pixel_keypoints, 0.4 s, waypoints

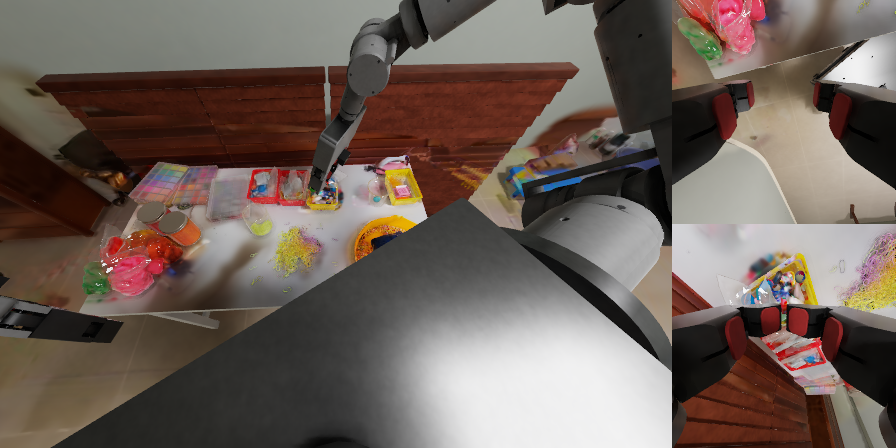R -52 -147 771, -27 37 89, -47 75 -46, 2. L -508 199 429, -1 53 85, 97 20 -12, 106. Base. Head -32 58. Camera 688, 0 -52 -85

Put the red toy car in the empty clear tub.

R521401486509433485508436491 L168632501273661500220637501 B500500500 E500500
